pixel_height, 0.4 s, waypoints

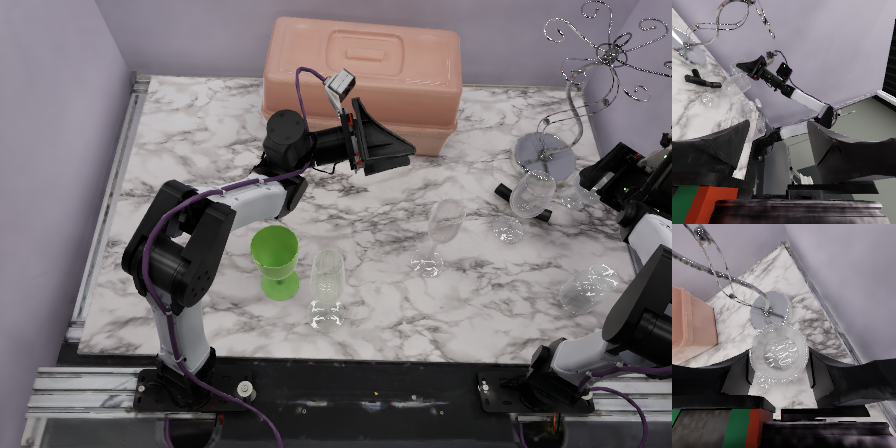R 551 792 549, 19 48 86, 87 32 -37, 68. L 132 644 494, 97 -17 16, -9 -90 -42, 91. Camera 936, 3 87 49, 100 -3 0

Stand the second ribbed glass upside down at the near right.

R617146251546528545459 L439134300557491488501
